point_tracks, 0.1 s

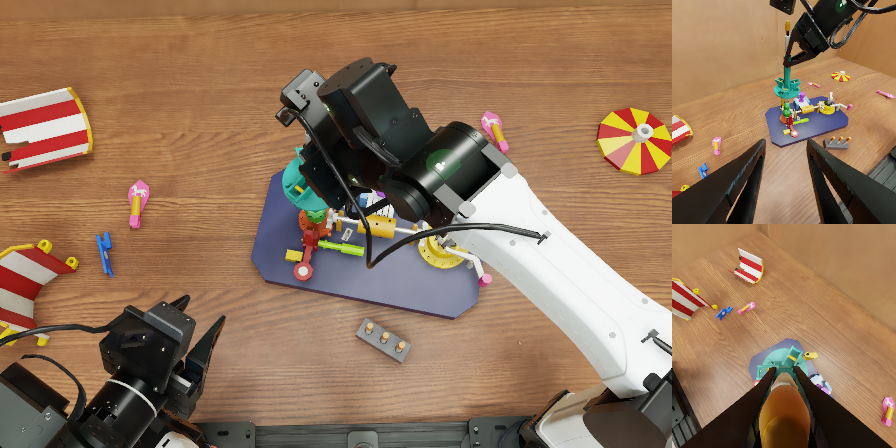R -28 -84 681, -49 -15 86, 65 -71 25, 18. L -146 99 609, 43 -62 65, 87 47 -14, 43. Camera 886, 0 -33 -94
0: (366.6, 159.0, 0.578)
1: (302.2, 164.5, 0.676)
2: (323.2, 142.9, 0.685)
10: (123.7, 410.4, 0.530)
11: (224.5, 331.2, 0.604)
12: (175.2, 302.5, 0.613)

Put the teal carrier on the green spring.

0: (367.9, 160.1, 0.581)
1: (308.6, 160.0, 0.681)
2: (319.6, 148.6, 0.686)
10: (123.8, 410.2, 0.530)
11: (224.8, 331.1, 0.604)
12: (175.1, 302.3, 0.613)
